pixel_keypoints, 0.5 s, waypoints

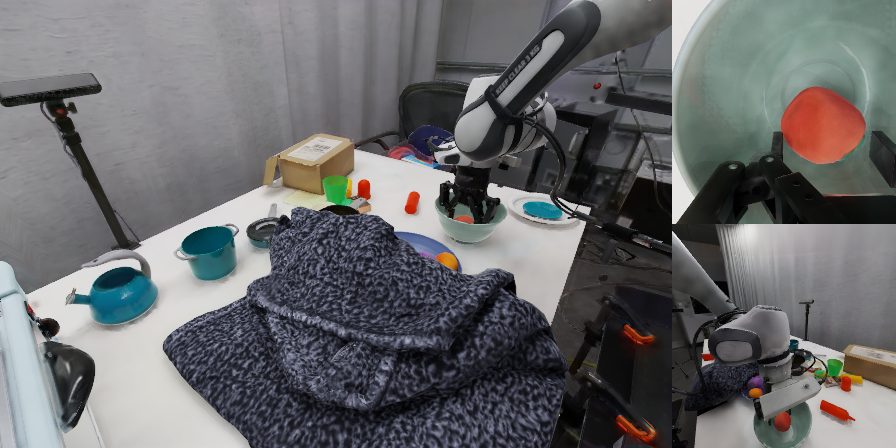R 314 4 817, 3 85 53, 64 39 -66, 66. Camera 500, -4 -84 -54

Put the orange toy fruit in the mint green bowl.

R638395446615460449644477452
